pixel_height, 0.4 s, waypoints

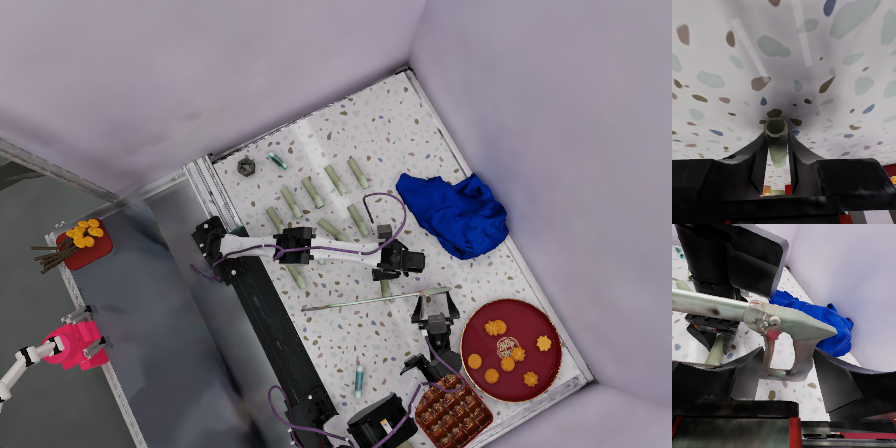R 274 1292 12, -10 1 99, 95 -30 10, 69. L 148 1419 69, 0 100 1, 99 0 14, 25. Camera 1434, 0 99 16, 100 0 0

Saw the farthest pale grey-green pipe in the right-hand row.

R436290168501500497461 L385274033500499499475
